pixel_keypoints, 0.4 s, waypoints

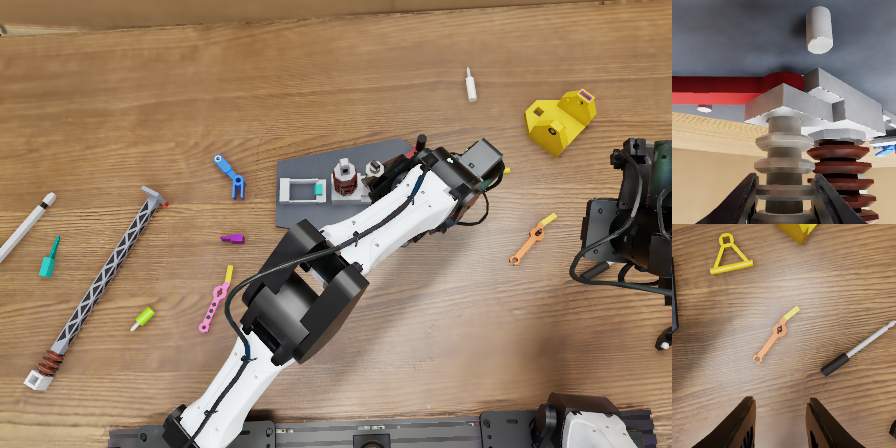R 326 -2 688, 7 -13 99, 99 9 -6, 27. L 63 -74 901, -45 -27 85, -74 64 -19, 28. Camera 900, -4 -33 -94

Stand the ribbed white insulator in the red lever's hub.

R811521500747495500782500500 L582462514534443515544431509
